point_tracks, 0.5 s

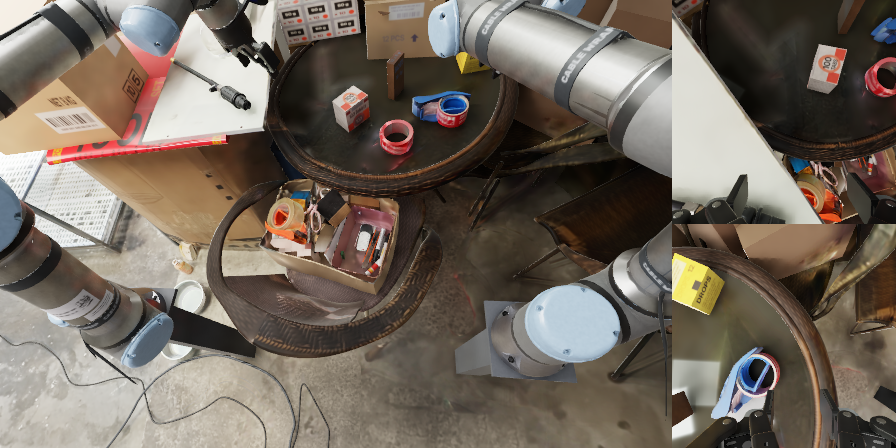R 368 -374 806, 29 27 92, 46 80 -38, 45. L -177 -367 808, 25 23 94, 82 47 -34, 88. Camera 848, -16 -43 -89
0: (497.5, 27.1, 0.696)
1: (481.6, 59.2, 0.819)
2: (499.0, 76.1, 0.794)
10: (235.1, 32.1, 0.695)
11: (279.0, 77.7, 0.790)
12: (245.6, 63.4, 0.826)

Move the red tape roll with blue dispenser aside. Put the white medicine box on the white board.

0: (466.0, 33.6, 0.818)
1: (458.4, 64.7, 0.939)
2: (464.5, 81.5, 0.911)
10: (309.0, 40.7, 0.814)
11: (336.3, 85.8, 0.901)
12: (309.6, 69.1, 0.945)
